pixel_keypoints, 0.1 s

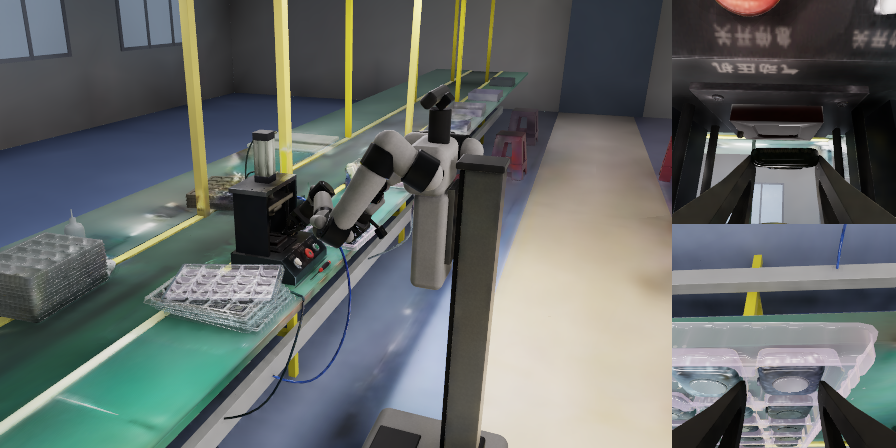R 61 56 2312, -39 80 47, -41 30 -86, 45. L -155 18 2043, -62 63 47, -33 34 -88, 38. Camera 867, 0 -94 -34

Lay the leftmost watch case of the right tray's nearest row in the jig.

R527485495518520494512527498 L479473486455512486460505483
